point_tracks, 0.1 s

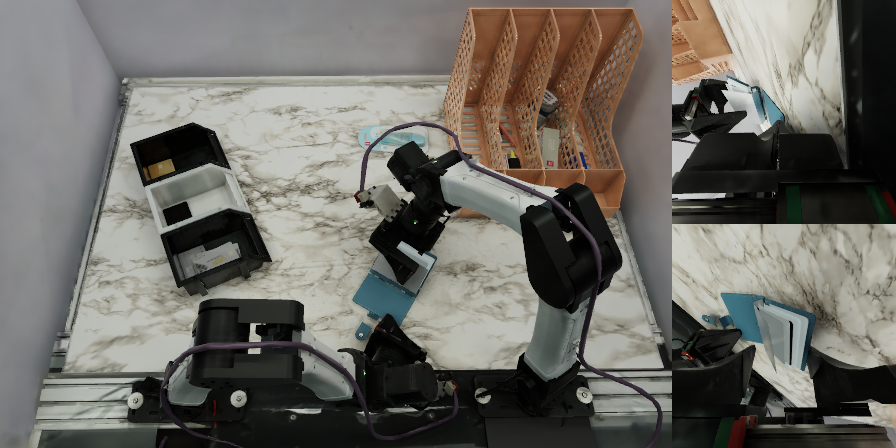R 143 74 998, -30 57 76, 52 -57 64, 81. L 105 187 976, 43 -38 82, -28 81 52, 0. Camera 955, 0 -49 -87
0: (437.3, 227.1, 0.906)
1: (397.8, 278.7, 0.966)
2: (420.2, 246.6, 1.030)
10: (367.5, 359.8, 0.877)
11: (389.5, 325.8, 0.981)
12: (393.0, 318.3, 0.971)

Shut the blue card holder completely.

0: (437.7, 227.0, 0.906)
1: (398.3, 278.5, 0.965)
2: (420.3, 246.7, 1.029)
10: (367.0, 359.6, 0.878)
11: (388.9, 326.9, 0.983)
12: (392.5, 319.4, 0.973)
